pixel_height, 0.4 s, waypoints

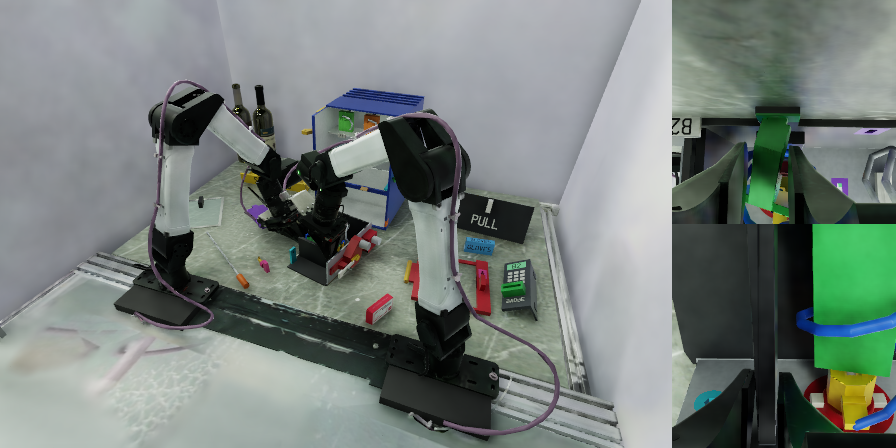R -21 568 689, -21 97 15, 57 -1 82, 8. L -88 604 781, 39 88 -29, 59 1 81, 18. Camera 627, 0 58 82, 100 0 0

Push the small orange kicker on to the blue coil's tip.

R328253056500497500492 L303237027506498505499
